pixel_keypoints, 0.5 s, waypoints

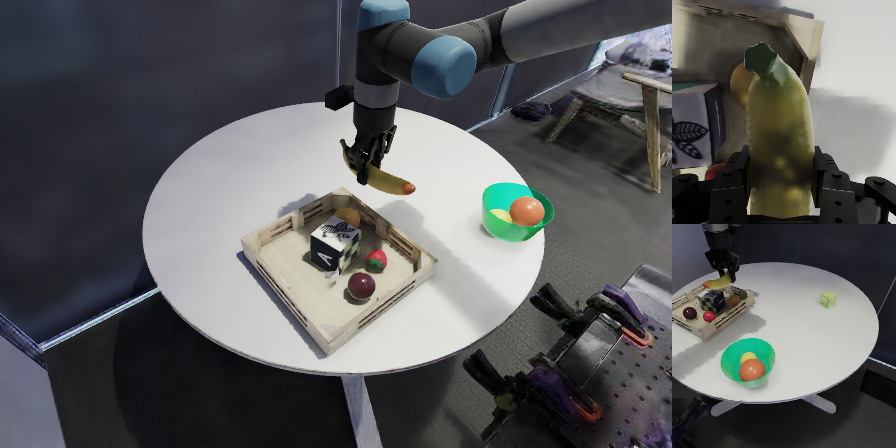R 67 -106 734, -1 72 70, 66 -52 55, 33. Camera 606, 1 -71 -70

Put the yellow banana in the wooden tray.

R441421442445501461451493438
